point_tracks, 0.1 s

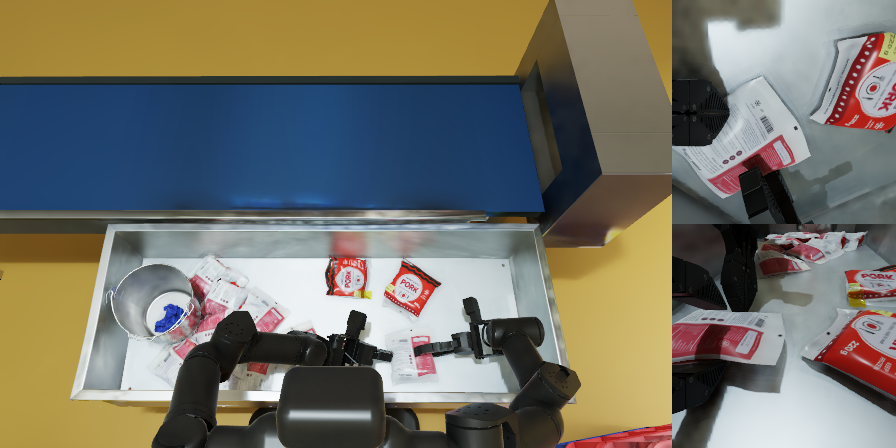R 262 395 1439, -77 33 54, 63 28 73, 60. L 163 407 1450, 64 28 72, 72 11 -69, 0. Camera 1510, -1 -43 -90
0: (457.2, 345.4, 1.374)
1: (414.9, 351.9, 1.410)
2: (427.9, 353.9, 1.468)
10: (365.9, 352.4, 1.364)
11: (391.5, 356.8, 1.443)
12: (386.3, 354.8, 1.457)

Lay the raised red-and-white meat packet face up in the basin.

0: (454.4, 345.6, 1.372)
1: (412.0, 352.0, 1.407)
2: (424.9, 354.1, 1.466)
10: (365.5, 353.0, 1.365)
11: (391.0, 357.5, 1.444)
12: (385.8, 355.5, 1.458)
